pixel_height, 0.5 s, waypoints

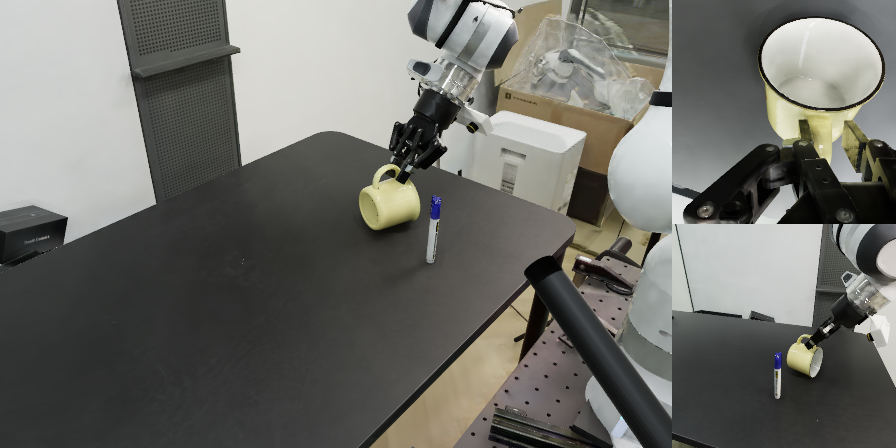R 117 518 972, -49 80 -34, 50 -5 -86, 30. Camera 624, 0 54 84, 100 0 0

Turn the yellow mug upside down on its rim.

R393172116525499465499
